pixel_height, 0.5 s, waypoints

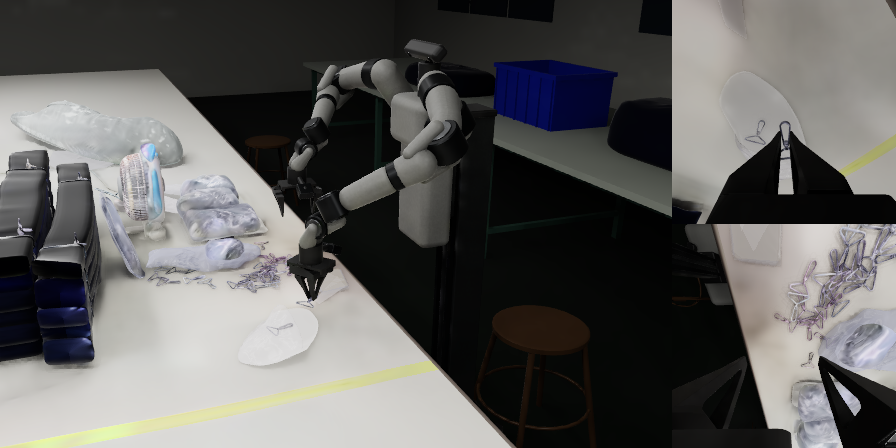R -115 678 1970, 0 100 1, -95 0 -31, 89. L -58 742 1533, 1 100 1, 85 -1 -53, 10. Camera 830, 0 34 94, 100 0 0

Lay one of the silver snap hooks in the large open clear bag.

L310319030500500500490
